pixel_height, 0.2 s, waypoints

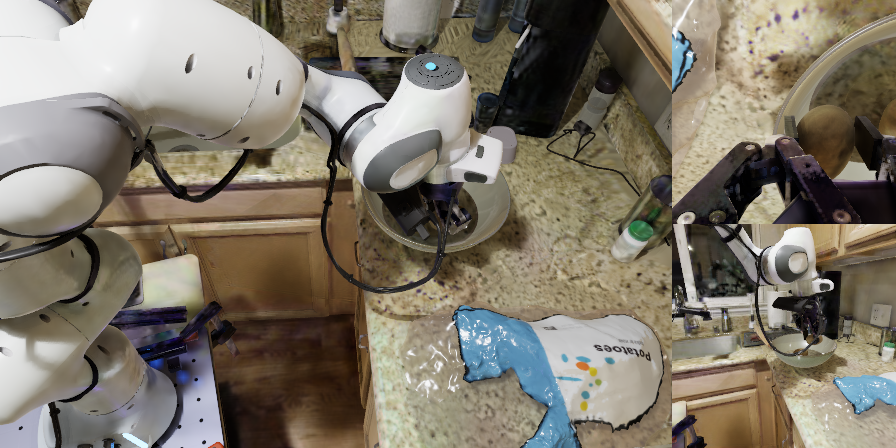R 183 698 534, 20 98 10, -45 -1 90, 46. Camera 863, 0 80 60, 100 0 0

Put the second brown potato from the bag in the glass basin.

R433203121500495501460
